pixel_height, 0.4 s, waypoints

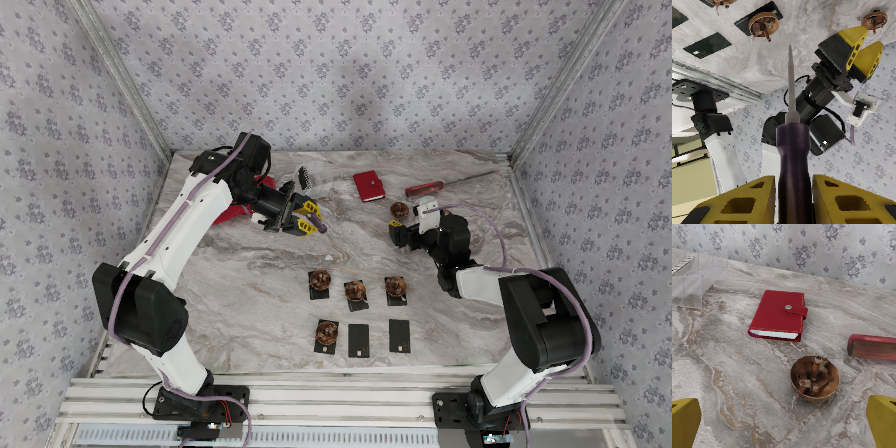R 195 761 513, -38 34 86, 91 -1 40, 83. L -41 609 398, 81 58 -8, 28 -27 92, 17. Camera 868, 0 84 54, 100 -1 0

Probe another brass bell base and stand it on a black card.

R409208083493522499502 L315223259500500500483
